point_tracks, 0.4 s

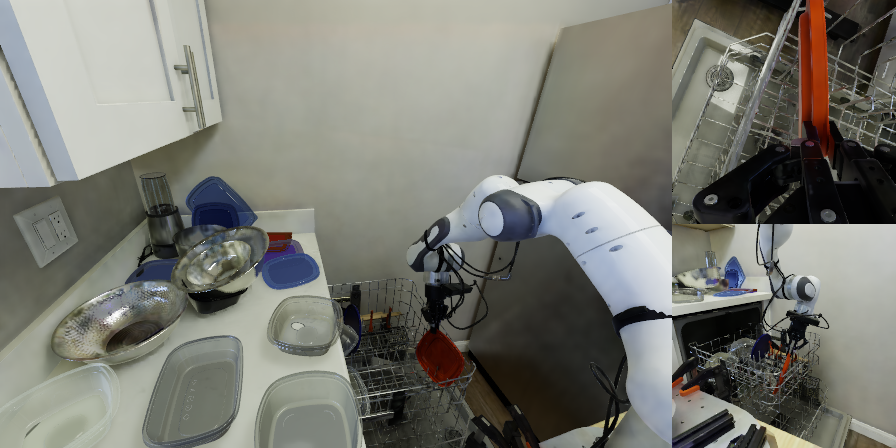R 358 383 1008, -3 100 -3, -81 -4 -58, 12. Camera 551, 1 -91 -42
0: (435.4, 296.3, 1.012)
1: (437.5, 328.9, 1.018)
2: (432.2, 330.5, 0.999)

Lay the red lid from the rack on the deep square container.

0: (437.4, 291.9, 1.006)
1: (438.7, 325.0, 1.008)
2: (435.3, 326.0, 0.996)
